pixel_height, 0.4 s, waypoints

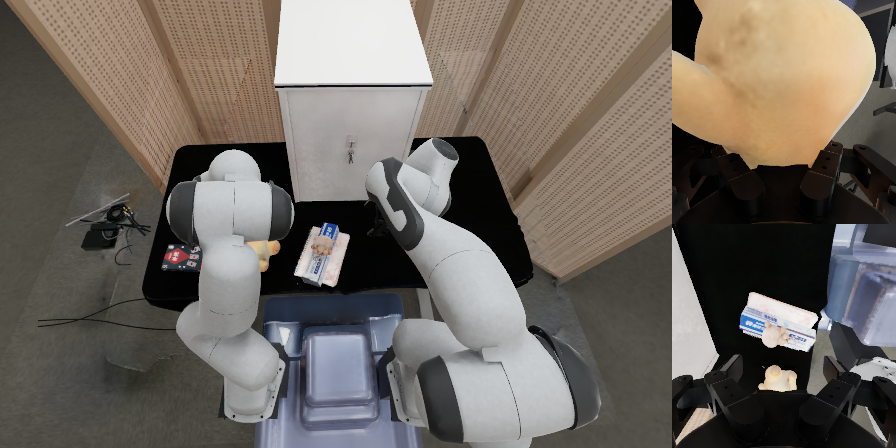R 113 825 504, -40 92 2, 6 5 -100, 85. L -329 1072 505, -7 85 -53, -4 -53 -85, 57. Camera 1122, 2 86 51, 100 -2 0

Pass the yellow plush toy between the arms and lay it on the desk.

R382217307495502493499 L236255043504499498528
